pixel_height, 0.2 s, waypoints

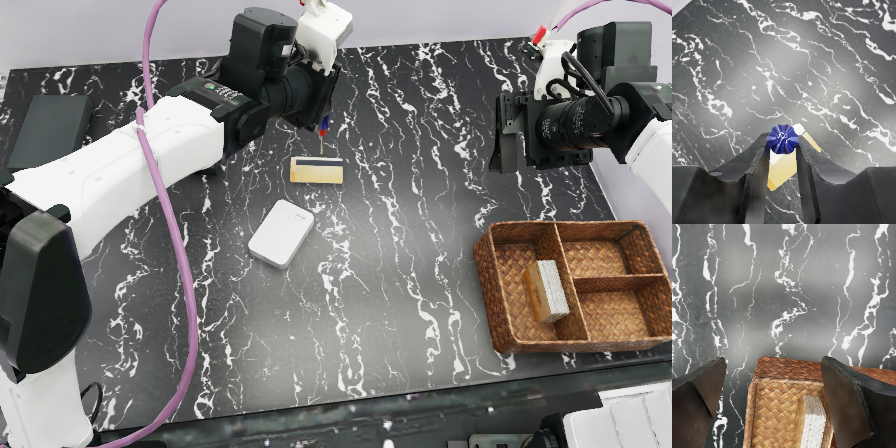R 295 533 394, -11 82 56, 98 0 19, 72. L 9 530 484, 54 48 69, 79 1 -62, 19. Camera 708, 5 89 46, 100 -6 0

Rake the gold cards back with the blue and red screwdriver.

R511157172500494500501 L316098187503495499481
